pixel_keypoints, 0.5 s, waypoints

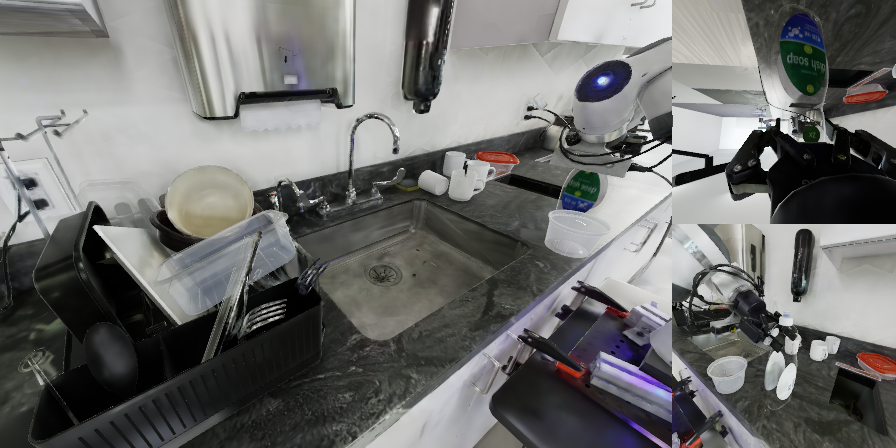R 696 -188 703, 70 16 69, -60 -38 70, 70. Camera 393, -2 -87 -49

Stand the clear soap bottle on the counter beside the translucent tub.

R765366499792400491740389506
